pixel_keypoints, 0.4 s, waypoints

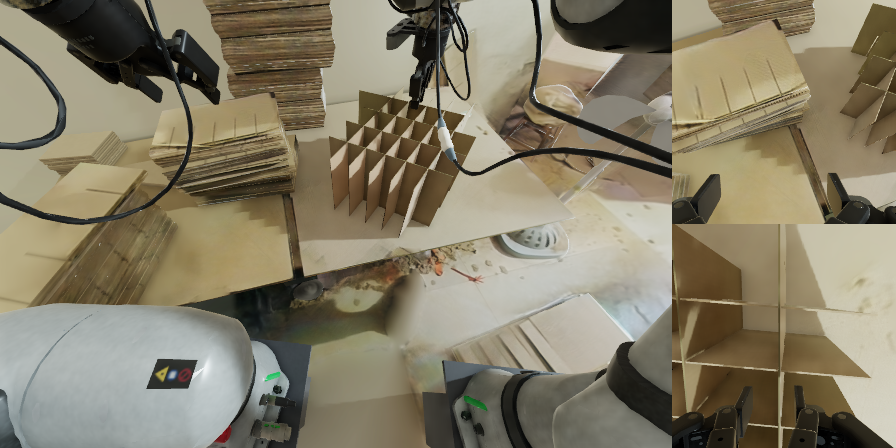R 231 -349 682, 6 58 81, 50 -72 48, 38. L -224 -191 367, 8 10 99, 99 9 -9, 89. Camera 588, -5 -56 -83

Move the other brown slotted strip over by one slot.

R588259534576332537581321524
